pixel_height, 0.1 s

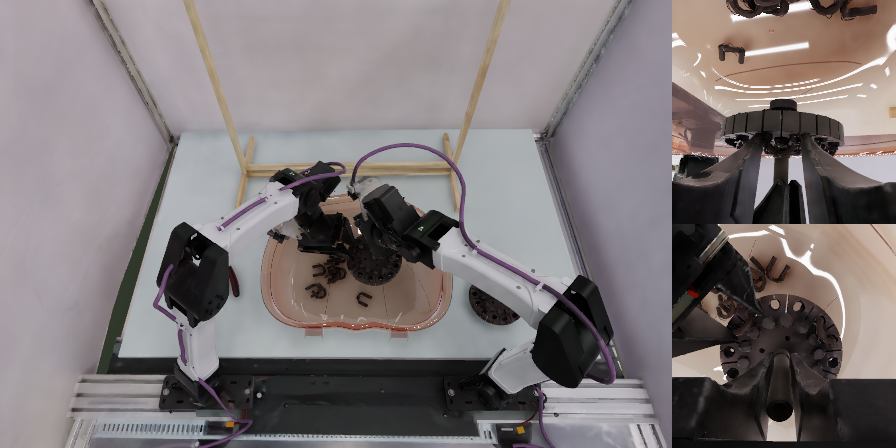R 52 804 443, -34 76 55, 84 -1 54, 15. L -3 844 448, 33 94 -7, 21 0 98, 30. Camera 976, -3 85 52, 100 4 0

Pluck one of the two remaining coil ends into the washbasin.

R371243166500500500485 L348247147500500500470
